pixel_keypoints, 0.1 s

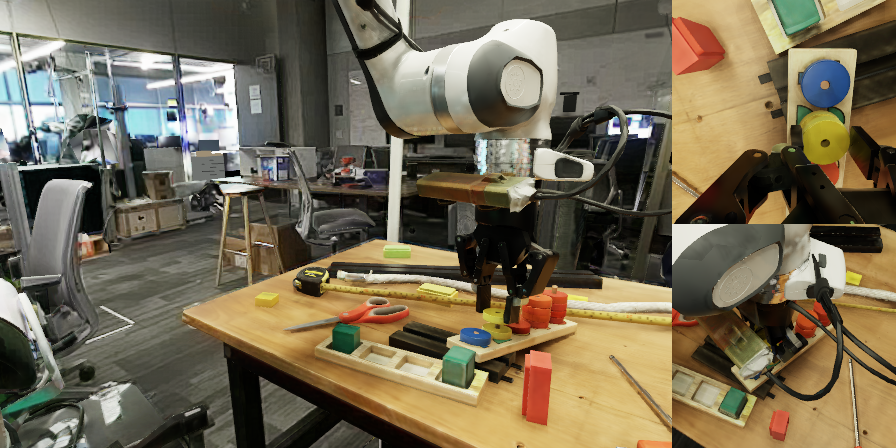R 209 111 549, -3 99 14, -52 -14 84, 35. Camera 298, -3 -98 -22

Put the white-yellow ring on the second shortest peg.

R668494503666634531654626477
